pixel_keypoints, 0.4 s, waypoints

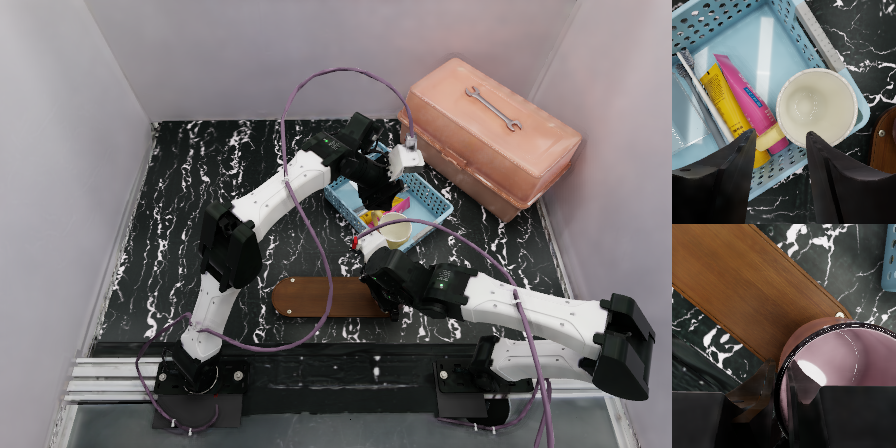R 86 143 880, -40 -1 91, 76 -57 33, 9. L 117 -57 931, 73 30 61, 8 85 -52, 37. Camera 943, 0 -51 -86

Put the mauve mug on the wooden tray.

R570613494535600495541591492 L515434502554478502550451499
